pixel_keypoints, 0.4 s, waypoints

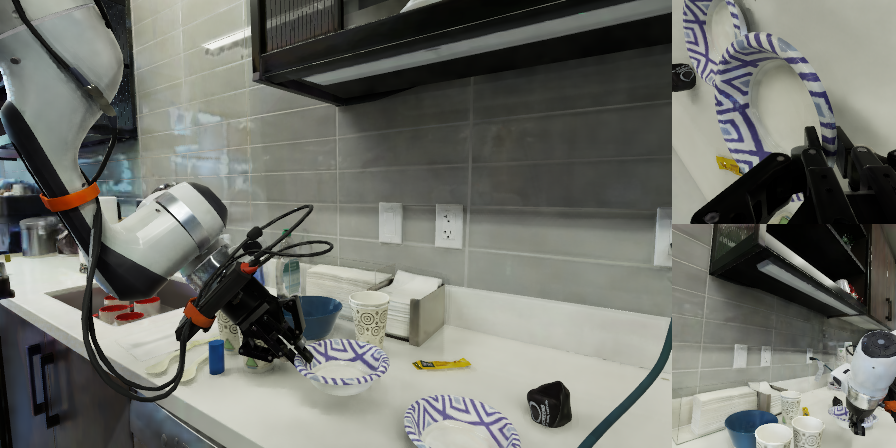R -55 217 597, 71 71 1, -70 70 15, 11. Camera 364, -1 -99 -10

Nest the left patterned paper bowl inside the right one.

R485638394548719396534735395
